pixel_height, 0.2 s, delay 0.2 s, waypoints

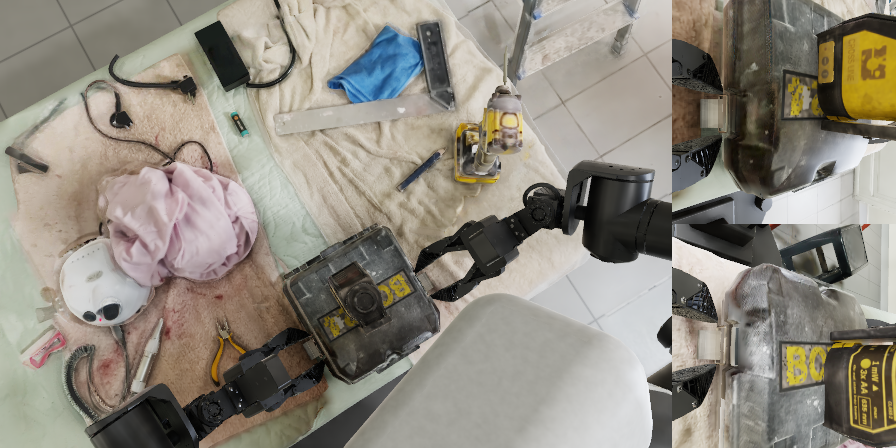R 156 1055 102, -62 69 -36, -51 -1 86, 42. L -39 1053 -11, 62 69 37, 50 1 -87, 42. Camera 1076, 0 98 19, 100 0 0

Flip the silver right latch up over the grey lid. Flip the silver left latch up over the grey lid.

R428280017491501515458 L309352016509500485458
